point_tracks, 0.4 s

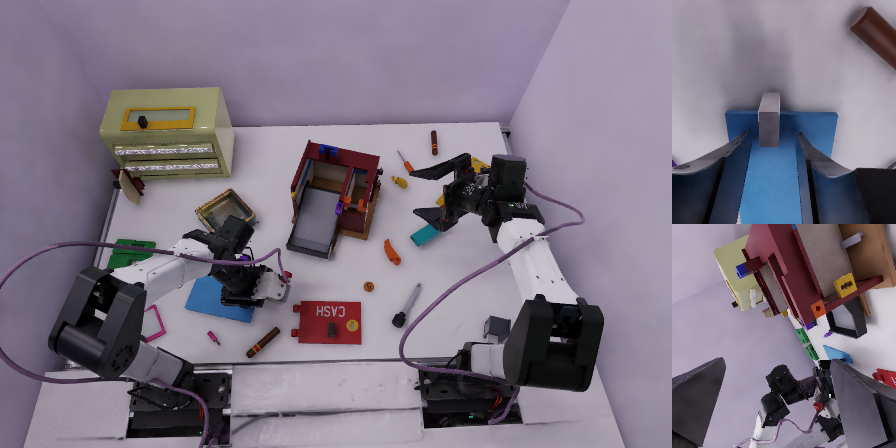R 179 -69 898, -60 -30 74, 19 85 49, 87. L -203 174 980, 37 55 75, -20 84 -51, 37. Camera 958, 1 -51 -86
0: (465.4, 206.8, 0.809)
1: (416.8, 169.2, 0.871)
2: (421.1, 213.3, 0.924)
10: (220.1, 274.8, 0.890)
11: (245.9, 309.3, 0.966)
12: (253.3, 286.9, 0.995)

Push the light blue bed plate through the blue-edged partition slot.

0: (465.4, 206.9, 0.809)
1: (416.8, 169.3, 0.871)
2: (421.1, 213.5, 0.924)
10: (219.8, 274.5, 0.890)
11: (245.2, 308.8, 0.967)
12: (252.6, 286.2, 0.995)
